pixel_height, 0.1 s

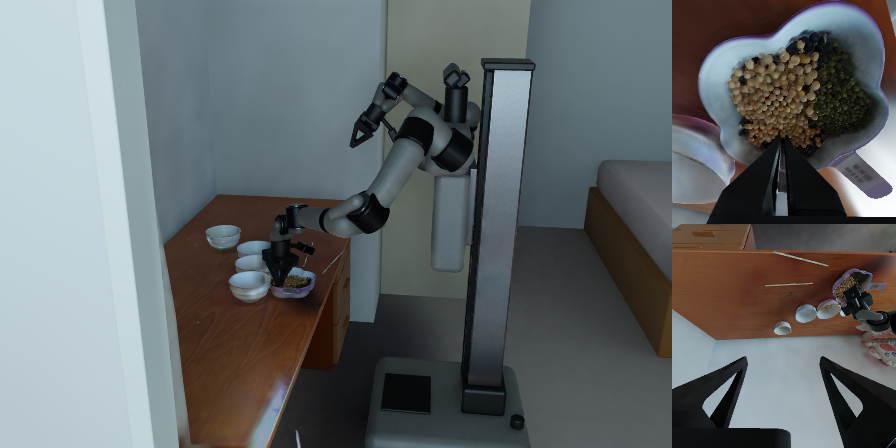R 59 471 2045, -57 82 1, -11 -7 -99, 89. L -164 815 1741, -6 100 -4, 61 0 -79, 5. Camera 845, 0 34 94, 100 0 0

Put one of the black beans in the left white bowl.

L279282030500501500495
